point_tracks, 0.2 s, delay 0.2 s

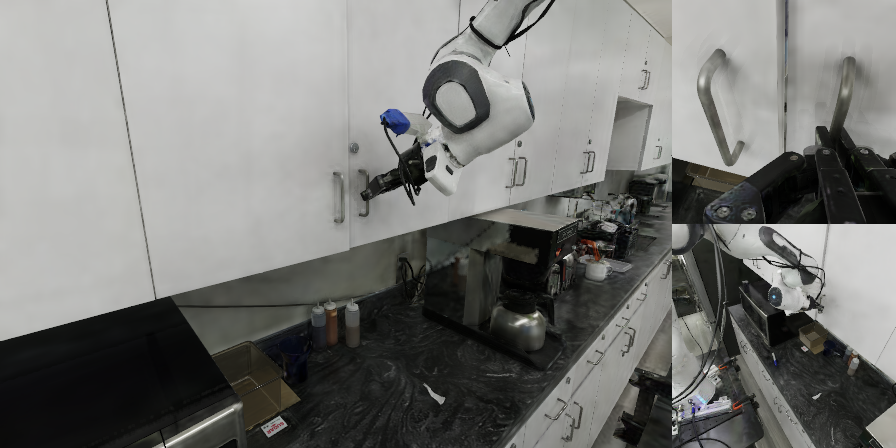R 72 -67 729, -67 36 65, 63 -20 75, 9. Camera 685, -2 -97 -23
0: (411.8, 169.3, 0.651)
1: (364.6, 195.3, 0.719)
2: (371.7, 193.6, 0.740)

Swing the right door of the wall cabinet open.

0: (441.1, 168.4, 0.618)
1: (388.1, 195.8, 0.682)
2: (392.2, 194.5, 0.698)
